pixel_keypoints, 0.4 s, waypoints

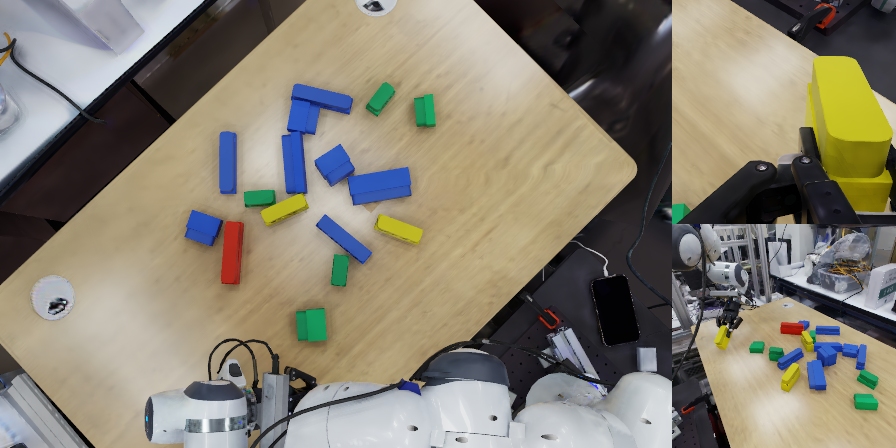R -20 335 1216, 81 8 58, -5 100 -6, 31. Camera 1339, 0 -7 -100

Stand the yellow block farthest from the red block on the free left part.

R425772547480759538480774540
